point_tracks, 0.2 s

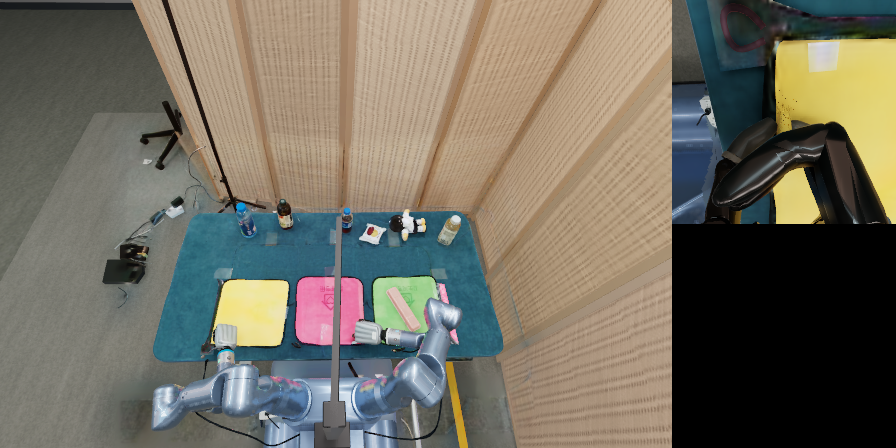R 114 444 1391, -2 55 83, -100 -3 -1, 9, tips -25 100 101, -44 115 130, -48 85 91, -60 85 75, -70 83 58. L -437 470 1366, -1 55 83, 2 -83 55, 8, tips 26 98 106, 50 109 129, 49 82 88, 57 80 67, 73 82 57. Camera 1418, 1 -55 -83
0: (366.9, 324.0, 1.291)
1: (367.5, 333.2, 1.391)
2: (360.5, 333.1, 1.391)
3: (-0.025, 0.100, 0.101)
4: (-0.044, 0.115, 0.130)
5: (-0.048, 0.085, 0.091)
6: (-0.060, 0.085, 0.075)
7: (-0.070, 0.083, 0.058)
10: (218.3, 333.1, 1.266)
11: (227.2, 338.1, 1.374)
12: (225.8, 345.2, 1.359)
13: (0.026, 0.098, 0.106)
14: (0.050, 0.109, 0.129)
15: (0.049, 0.082, 0.088)
16: (0.057, 0.080, 0.067)
17: (0.073, 0.082, 0.057)

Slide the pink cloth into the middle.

0: (366.7, 324.1, 1.290)
1: (371.8, 333.4, 1.390)
2: (356.1, 333.1, 1.389)
3: (-0.025, 0.100, 0.102)
4: (-0.045, 0.118, 0.131)
10: (218.2, 333.0, 1.265)
11: (227.9, 333.6, 1.382)
12: (224.8, 349.6, 1.348)
13: (0.027, 0.097, 0.108)
14: (0.051, 0.113, 0.130)
